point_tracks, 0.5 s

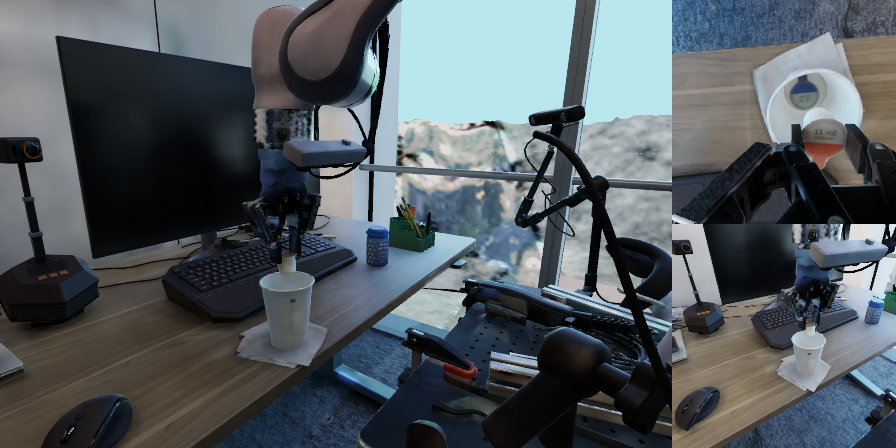R -80 46 600, -1 97 23, -65 17 -74, 37. Camera 340, 0 -97 -23
0: (283.8, 177.5, 0.572)
1: (298.7, 249.3, 0.621)
2: (271.9, 257.5, 0.579)

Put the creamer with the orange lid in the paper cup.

0: (286.1, 215.6, 0.587)
1: (300.7, 282.8, 0.635)
2: (274.7, 293.3, 0.593)
